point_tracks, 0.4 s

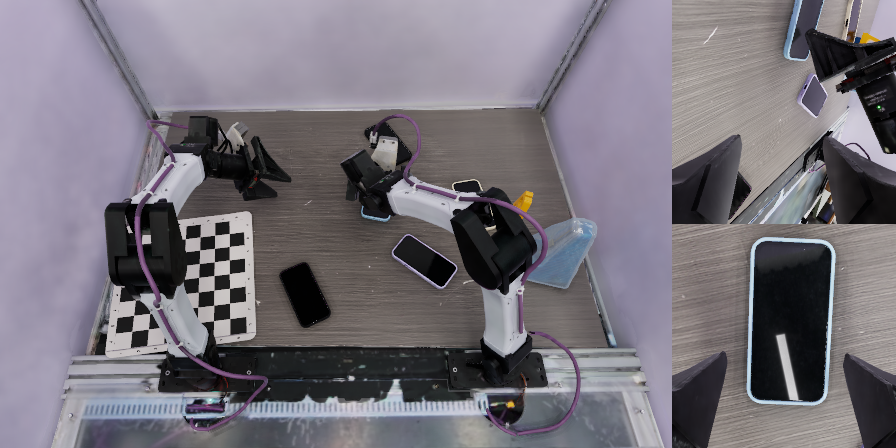R 103 -79 1061, 16 -30 94, 98 15 -12, 90. L -133 -93 979, 76 0 65, 57 -49 -66, 61. Camera 953, -2 -48 -87
0: (373.4, 204.5, 0.948)
1: (355.6, 189.1, 1.068)
2: (399.2, 195.4, 1.054)
10: (230.3, 180.1, 0.901)
11: (286.9, 173.6, 0.952)
12: (270.0, 193.3, 1.006)

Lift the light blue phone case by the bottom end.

0: (370.9, 201.7, 0.943)
1: (355.0, 184.5, 1.062)
2: (398.6, 192.1, 1.046)
10: (231.2, 176.0, 0.917)
11: (288.2, 170.0, 0.958)
12: (274.1, 190.6, 1.014)
